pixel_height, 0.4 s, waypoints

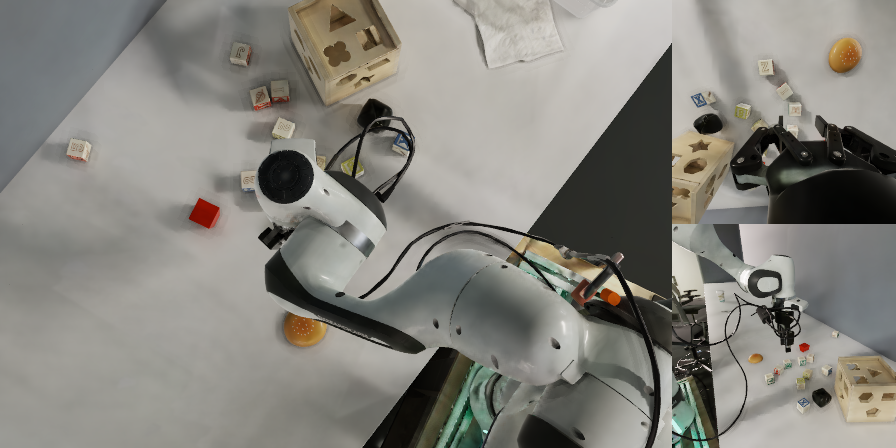R -58 1373 222, 1 100 0, -69 1 -72, 60. Camera 1480, 0 99 15, 100 0 0

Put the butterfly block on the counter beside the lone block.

R299219108500500500500
